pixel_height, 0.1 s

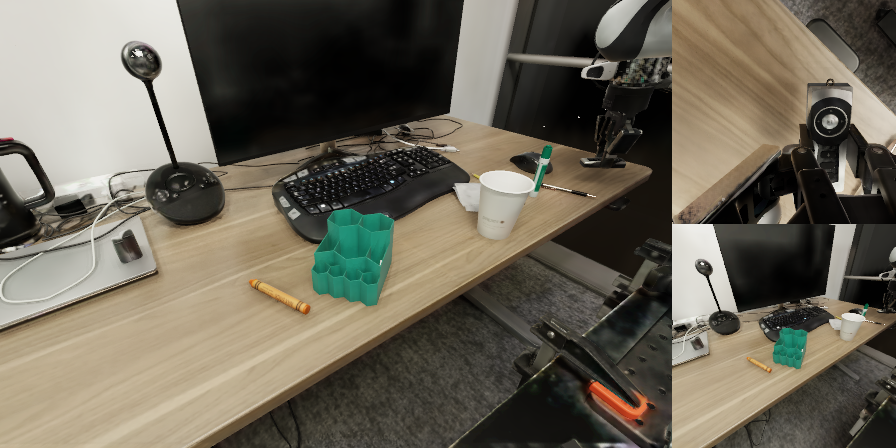R 601 307 708, 4 100 -2, -25 -1 -97, 28. Camera 367, -2 54 84, 100 4 0

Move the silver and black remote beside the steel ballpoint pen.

R598169034502498505473
